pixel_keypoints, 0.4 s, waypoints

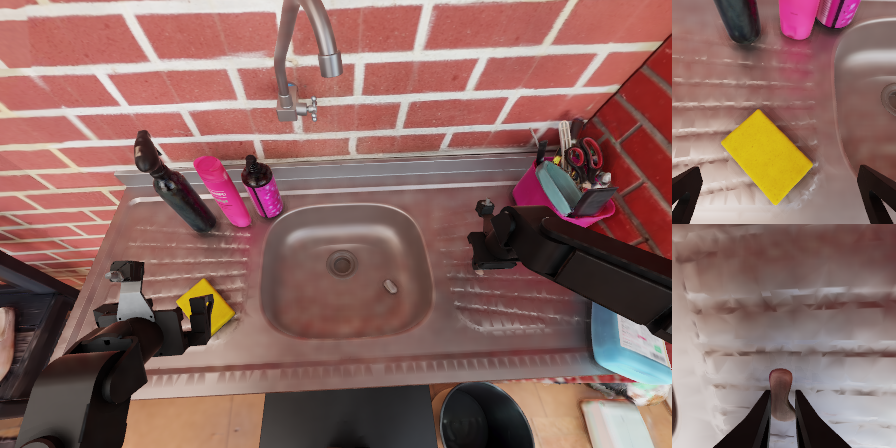R 315 90 592, 0 54 84, 100 -3 1, 15. L -260 131 445, -3 -20 98, 100 -7 2, 99. Base. Camera 598, -1 -51 -86

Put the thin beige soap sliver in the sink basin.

R673519495638559496649559496 L290689500
